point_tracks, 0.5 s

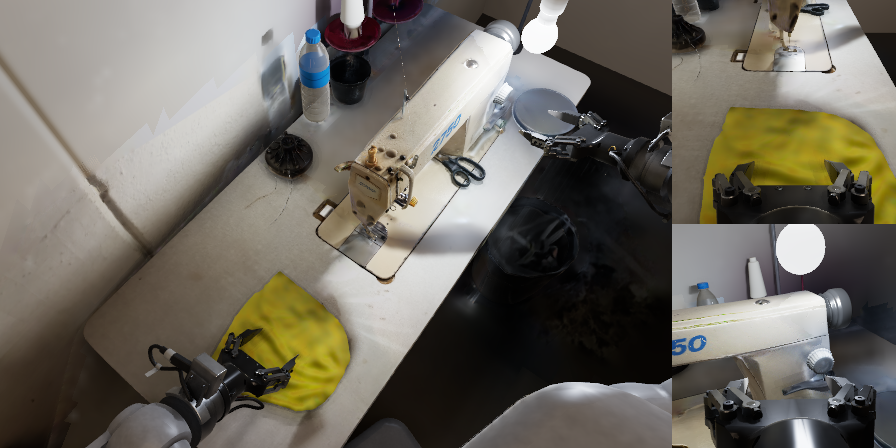R 377 -190 893, -60 -45 65, 78 -50 38, 87. L -102 209 832, 42 -20 88, 82 49 -28, 79. Camera 852, 0 -50 -87
0: (598.9, 144.6, 0.814)
1: (518.9, 134.7, 0.873)
2: (554.5, 110.8, 0.913)
10: (235.7, 377.0, 0.726)
11: (300.3, 360.2, 0.818)
12: (255.5, 328.1, 0.846)

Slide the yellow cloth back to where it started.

0: (598.3, 145.5, 0.815)
1: (518.3, 135.8, 0.874)
2: (554.0, 112.0, 0.914)
10: (238.6, 379.5, 0.742)
11: (301.8, 363.0, 0.834)
12: (257.3, 331.2, 0.862)
